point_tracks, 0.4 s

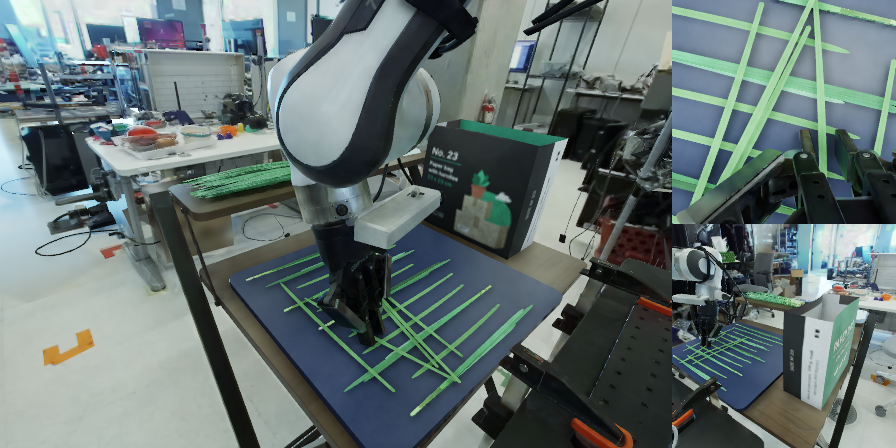R 48 144 452, 27 93 24, -59 36 -73, 23. Camera 361, 4 -89 -46
0: (348.7, 249.5, 0.423)
1: (379.5, 321.7, 0.467)
2: (363.2, 340.5, 0.436)

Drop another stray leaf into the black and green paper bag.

0: (349.5, 247.7, 0.421)
1: (376.2, 325.2, 0.457)
2: (368.6, 334.0, 0.442)
